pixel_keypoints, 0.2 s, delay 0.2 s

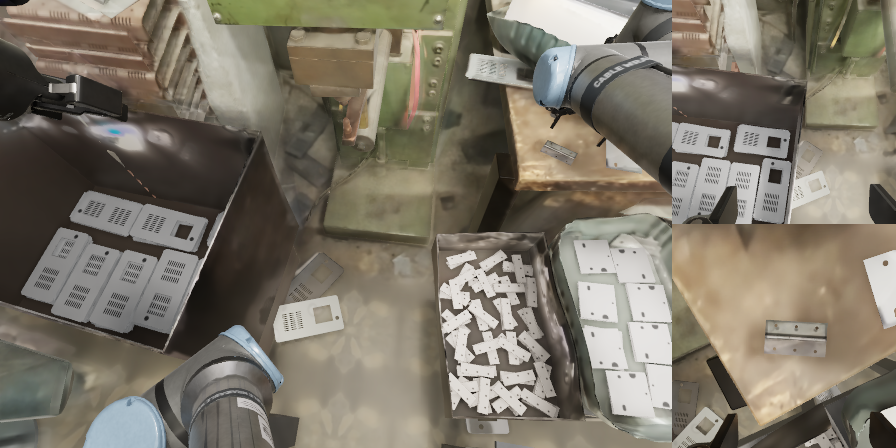R 481 -180 779, 11 40 91, 83 47 -30, 88. L -307 -141 491, 12 -3 99, 99 7 -12, 87. Camera 771, -9 -45 -89

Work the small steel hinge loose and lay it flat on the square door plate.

R753333609702374592750407591
